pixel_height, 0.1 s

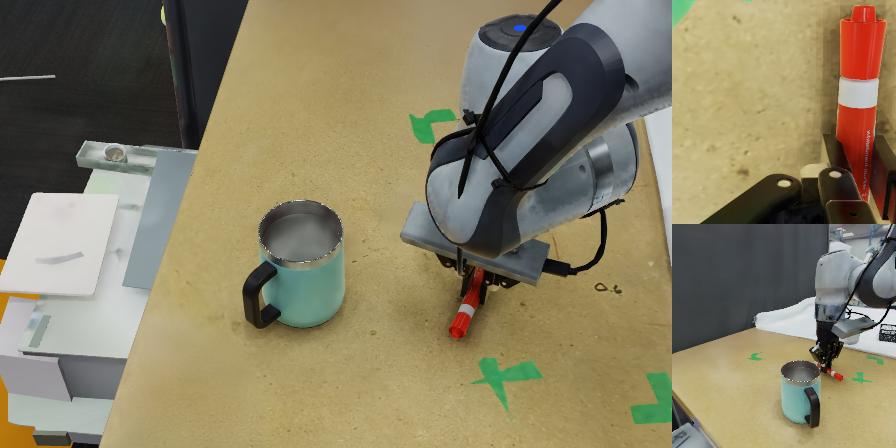R 151 844 686, -1 100 0, -91 -1 42, 16. Camera 860, 0 73 68, 100 0 0

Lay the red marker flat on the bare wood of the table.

R476288016500500500489
